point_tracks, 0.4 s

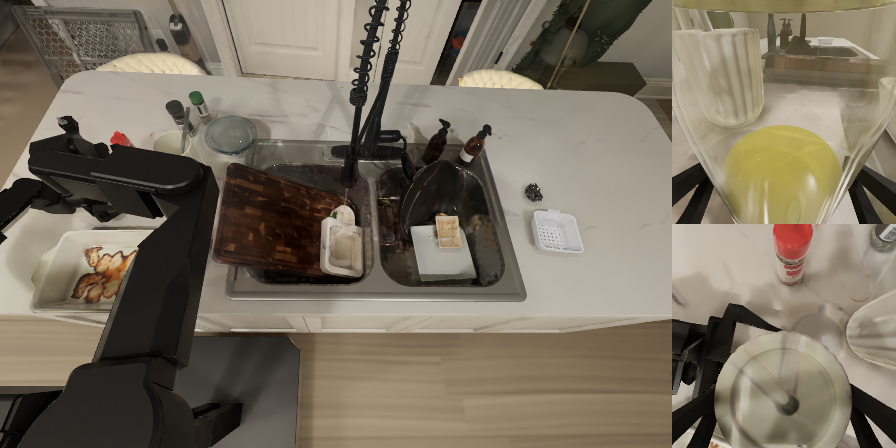R -585 -136 737, -22 4 97, 91 -36 22, 93. L -604 -88 834, 96 -11 25, 21 89 -41, 95. Base. Camera 792, 4 -44 -90
0: (75.7, 158.5, 0.620)
1: (82.5, 177.9, 0.725)
2: (130.1, 163.8, 0.749)
10: (77.6, 197.2, 0.804)
11: (124.9, 210.8, 0.810)
12: (128.5, 177.2, 0.858)
base: (0.000, 0.000, 0.000)

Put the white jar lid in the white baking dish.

0: (84.3, 155.1, 0.622)
1: (91.5, 179.0, 0.722)
2: (122.5, 162.3, 0.748)
10: (78.6, 197.1, 0.804)
11: (126.2, 205.5, 0.816)
12: (129.0, 182.2, 0.849)
